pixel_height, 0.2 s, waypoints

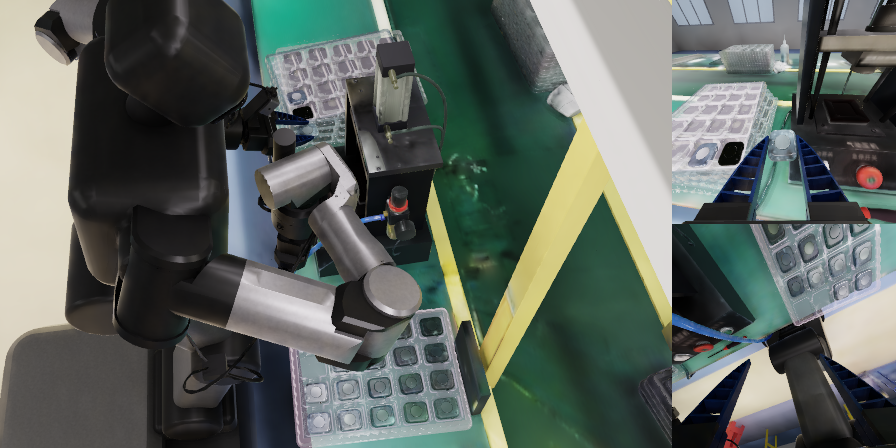R -75 1129 638, -5 100 1, -27 0 -96, 101. L -67 1170 990, 91 34 25, 26 -1 -96, 39. Camera 1313, 0 84 54, 100 0 0

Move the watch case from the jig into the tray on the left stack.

R295264183500500500501 L309112136501497500461
